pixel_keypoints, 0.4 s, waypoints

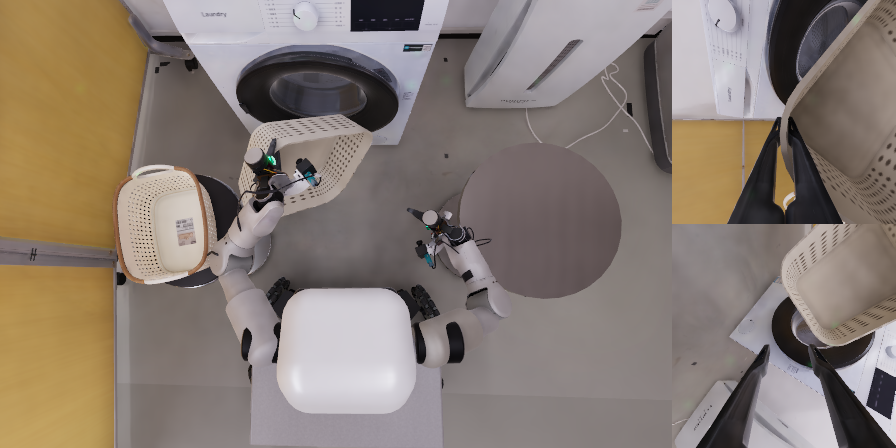R 211 -28 1002, -68 -43 59, -53 -27 -80, 41. L -135 -178 814, -1 -89 46, 33 43 84, 8. Camera 1503, -4 -13 -99

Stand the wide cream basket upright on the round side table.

R616511493583492502573488507 L442422539452388571447379588
